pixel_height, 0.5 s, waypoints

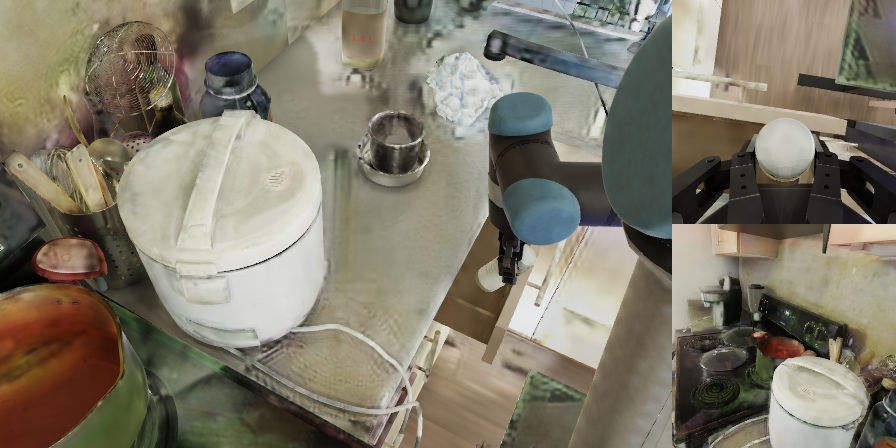R 282 721 542, 18 98 -7, -36 0 -93, 40. Camera 905, 0 75 66, 100 0 0

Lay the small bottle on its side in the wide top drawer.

R491270115510515520460
